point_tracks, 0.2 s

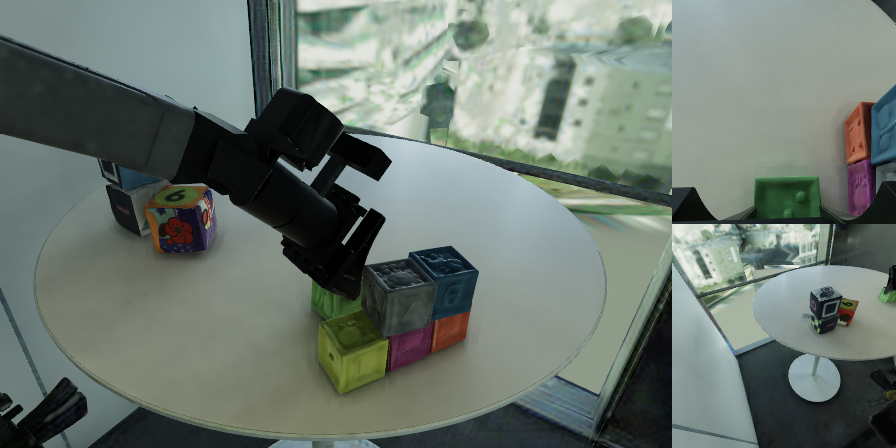R 4 73 549, 57 41 71, 58 41 -70, 45. Camera 374, 2 -87 -49
0: (274.5, 246.4, 0.463)
1: (324.0, 270.0, 0.572)
2: (355.0, 296.4, 0.526)

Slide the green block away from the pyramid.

0: (256.5, 215.7, 0.476)
1: (311.5, 245.4, 0.581)
2: (335.3, 264.7, 0.543)
